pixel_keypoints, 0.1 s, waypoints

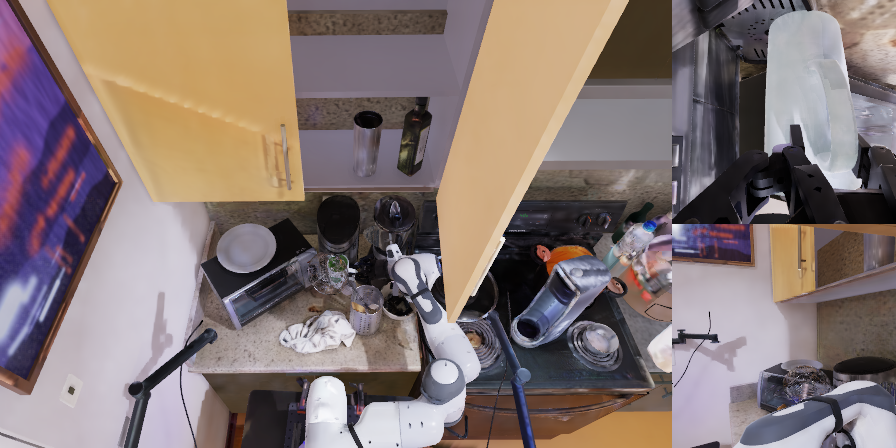R 59 181 1622, -87 12 49, -23 77 -60, 28. Camera 1528, 0 -61 -79

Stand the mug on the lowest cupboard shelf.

R540566503513562501511575505
